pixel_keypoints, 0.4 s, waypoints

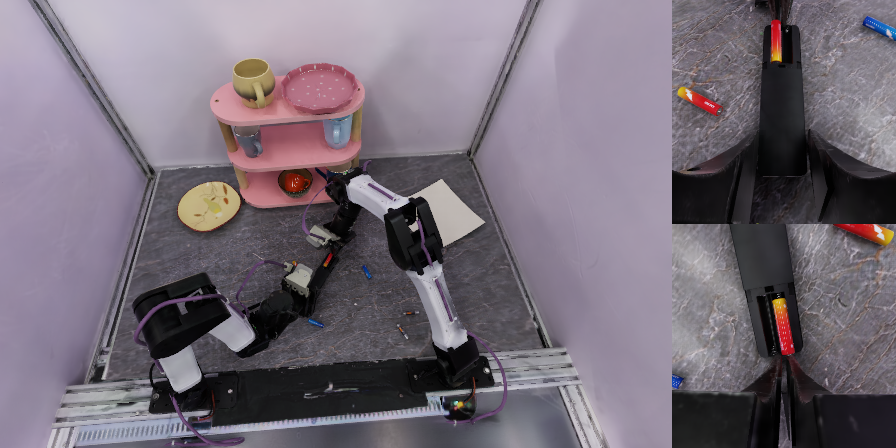R -5 81 1040, -38 82 42, -77 -53 34, 3. L -69 175 976, 47 -49 73, 87 40 -29, 38. Camera 925, -1 -57 -82

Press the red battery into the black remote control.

R512494486497547489493542486 L450640500478598508472593496
